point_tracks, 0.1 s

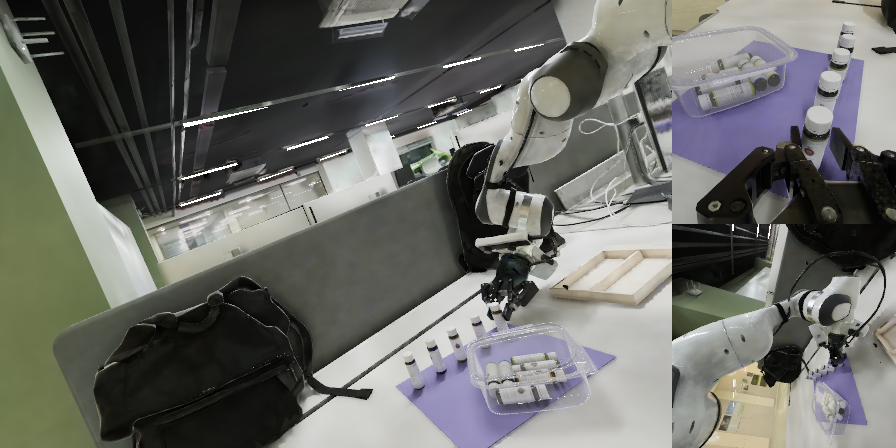R 384 212 782, -53 67 -52, -55 19 81, 31. Camera 431, -37 -93 -5
0: (511.9, 275.8, 0.844)
1: (509.7, 314.6, 0.761)
2: (489.1, 314.0, 0.802)

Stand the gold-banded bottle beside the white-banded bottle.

0: (511.8, 274.6, 0.844)
1: (513.6, 313.4, 0.754)
2: (485.4, 312.7, 0.810)
